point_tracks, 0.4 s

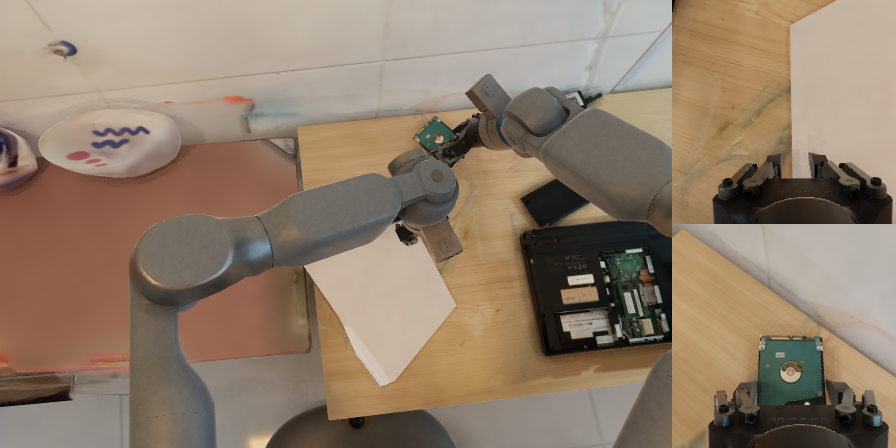R 216 -163 1138, -30 -2 95, 71 -68 21, 68. L 163 25 1084, 13 24 96, -90 44 2, 27. Camera 1085, 0 -30 -96
0: (475.5, 134.5, 1.024)
1: (428.9, 156.9, 1.129)
2: (458.2, 128.4, 1.147)
10: (422.2, 222.4, 0.969)
11: (410.2, 242.7, 1.085)
12: (432.4, 231.9, 1.084)

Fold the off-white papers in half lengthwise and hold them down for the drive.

0: (516.1, 167.5, 0.990)
1: (471.5, 178.7, 1.101)
2: (488.5, 163.9, 1.110)
10: (421.1, 224.1, 0.993)
11: (409.8, 243.7, 1.109)
12: (430.7, 233.3, 1.108)
